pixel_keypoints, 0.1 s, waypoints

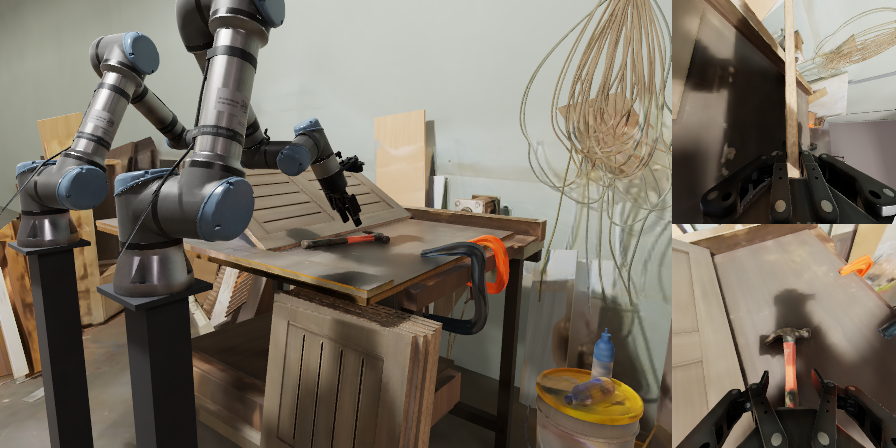R 48 -6 1344, 41 83 38, 47 16 -87, 69. L -192 -203 1667, 83 54 -16, 41 -77 -48, 17. Camera 301, 0 -98 -18

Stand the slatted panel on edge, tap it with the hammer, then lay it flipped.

R500446498509495501525502495 L422393500449414502448421497
